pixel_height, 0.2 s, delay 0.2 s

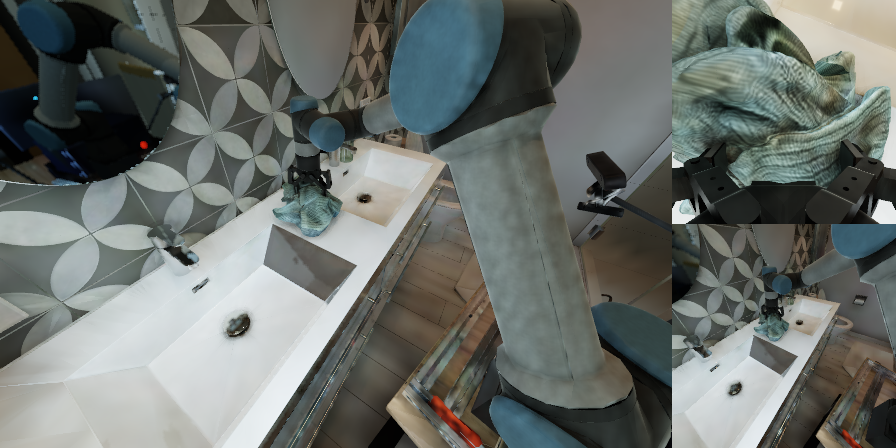R -84 460 692, 0 100 0, 97 0 -24, 85. Camera 527, 0 65 76, 100 -1 0

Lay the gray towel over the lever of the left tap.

R311196061500500500500
